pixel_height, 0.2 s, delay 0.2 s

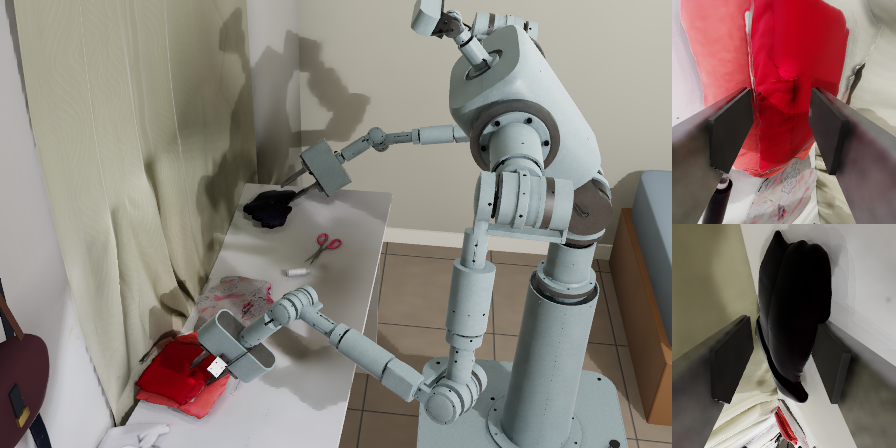R -140 1257 2015, -84 50 -20, 53 84 -12, 45. L -286 1233 1238, -60 76 25, -70 -65 28, 45. Base. Head 0 66. Camera 1298, 0 56 83, 100 0 0

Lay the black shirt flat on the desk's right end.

R296190041499500499499 L202372060500500500499 B500500500
